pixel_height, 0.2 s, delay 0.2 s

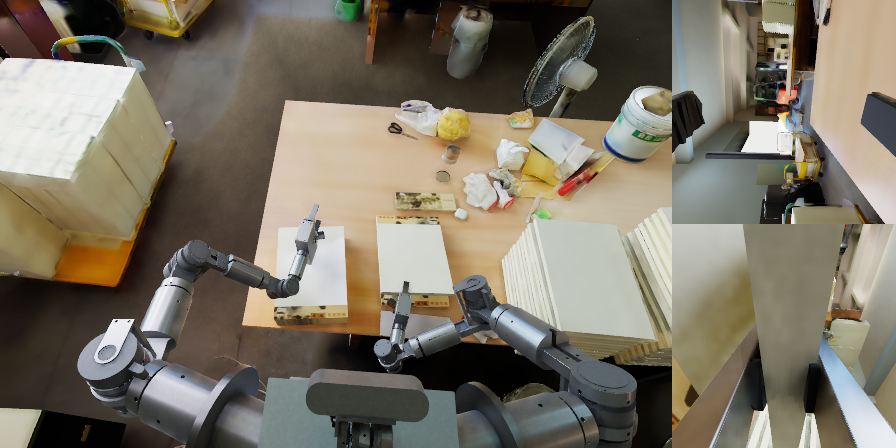R 265 1312 529, 25 18 95, 1 -98 18, 14. L -63 1197 763, 26 3 97, 4 100 -4, 95. Camera 1425, 1 85 52, 100 -1 0

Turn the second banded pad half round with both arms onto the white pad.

R406288092499500500486 L313222221475450501501
